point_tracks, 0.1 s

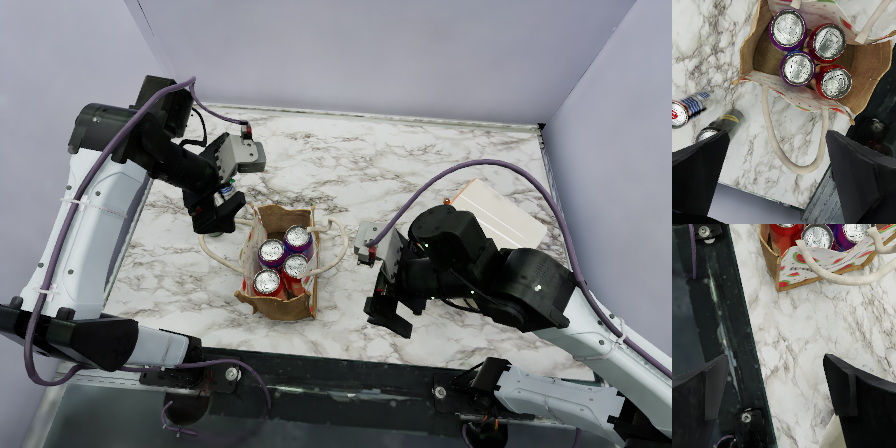R 69 112 613, -71 15 68, 27 -84 47, 88. L -193 -33 665, 51 26 82, 29 84 -46, 90. Camera 855, 2 -48 -88
0: (444.3, 289.4, 0.531)
1: (370.5, 323.3, 0.588)
2: (384.9, 262.8, 0.639)
10: (169.2, 181.6, 0.567)
11: (233.3, 231.4, 0.640)
12: (223.5, 181.3, 0.690)

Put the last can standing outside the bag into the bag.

0: (444.2, 289.3, 0.531)
1: (370.4, 323.4, 0.587)
2: (384.9, 262.6, 0.639)
10: (170.4, 180.6, 0.565)
11: (236.8, 230.1, 0.634)
12: (227.2, 179.9, 0.686)
